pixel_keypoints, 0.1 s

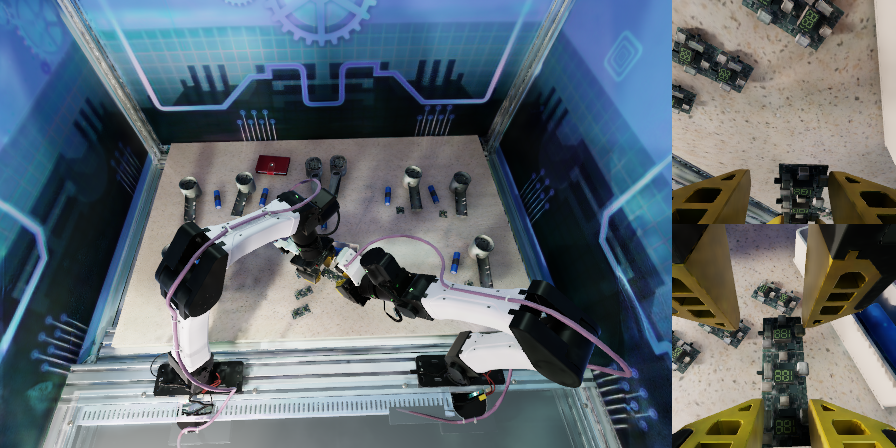R 19 143 889, -62 1 78, 55 -70 45, 24. L -36 121 902, 24 66 71, 54 -70 47, 43. Camera 901, 0 -54 -84

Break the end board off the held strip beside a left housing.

R541593500504592503511576498 L474528509494559506482582511
